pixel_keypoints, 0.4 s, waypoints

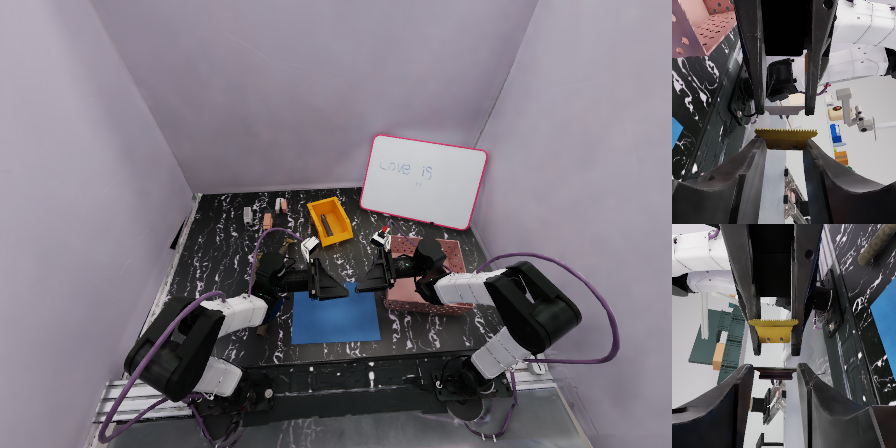R 64 159 708, -99 9 -7, -3 40 92, 33. L 18 170 698, 99 -6 10, 7 -42 -91, 25. Camera 826, 1 -64 -76

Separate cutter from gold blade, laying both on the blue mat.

R575583499530589521530591478 L455608498503604510502606477
